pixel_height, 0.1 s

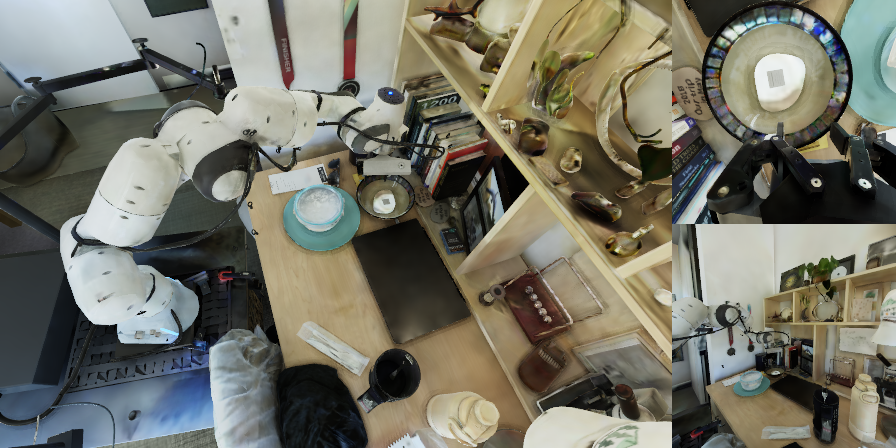R 136 856 680, 0 100 3, -100 0 -1, 62. Camera 954, 0 86 50, 100 0 0

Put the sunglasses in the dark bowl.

R363175099497504500499
